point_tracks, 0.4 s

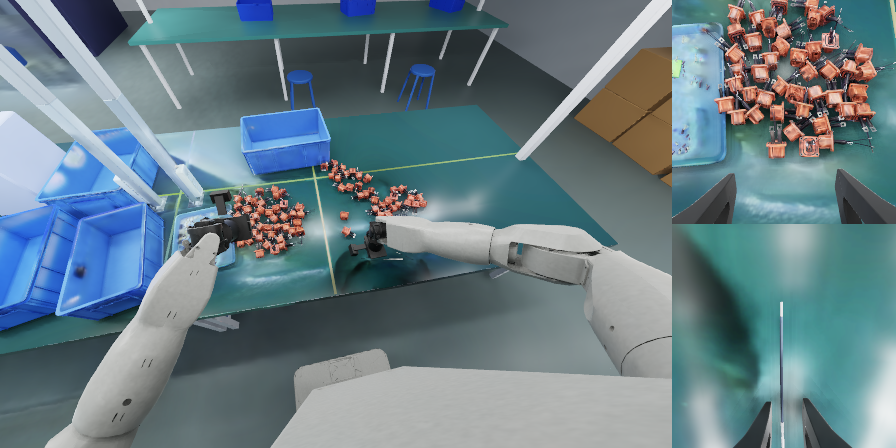R 154 133 917, -1 55 84, -21 -82 53, 18. L -294 7 643, -14 -12 98, 98 -16 12, 57. Base. Head -12 57. Camera 851, 2 -55 -84
0: (376.5, 241.7, 0.817)
1: (373.2, 259.1, 0.907)
2: (370.6, 251.2, 0.927)
10: (223.5, 232.6, 0.525)
11: (251.5, 224.1, 0.648)
12: (225.0, 228.3, 0.639)
base: (0.000, 0.000, 0.000)
head: (-0.205, 1.002)

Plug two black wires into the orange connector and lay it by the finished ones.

0: (376.7, 242.1, 0.816)
1: (372.8, 258.3, 0.909)
2: (371.4, 254.2, 0.920)
10: (223.6, 232.5, 0.525)
11: (251.7, 224.0, 0.648)
12: (224.9, 228.3, 0.638)
base: (0.000, 0.000, -0.001)
